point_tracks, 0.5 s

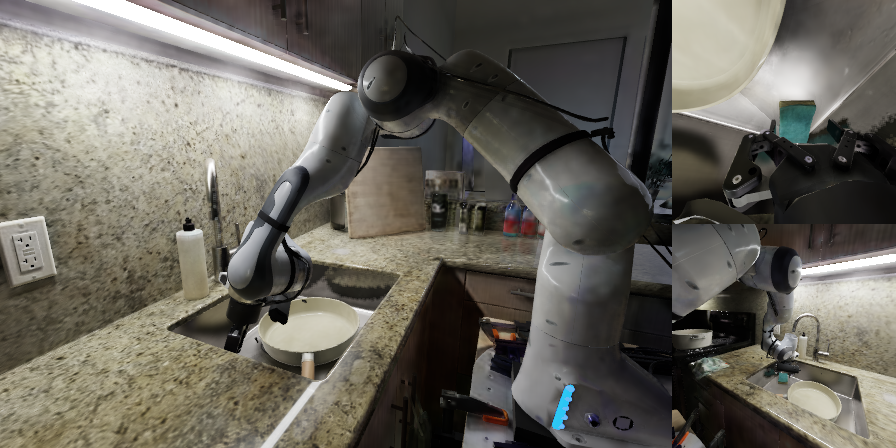R -245 324 760, -27 96 13, 6 15 -99, 90. Camera 384, -1 -97 -23
0: (242.5, 315.9, 0.744)
1: (236.4, 350.6, 0.814)
2: (224.2, 377.7, 0.706)

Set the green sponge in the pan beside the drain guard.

0: (239.3, 327.5, 0.755)
1: (232.2, 359.9, 0.826)
2: (219.7, 388.6, 0.717)
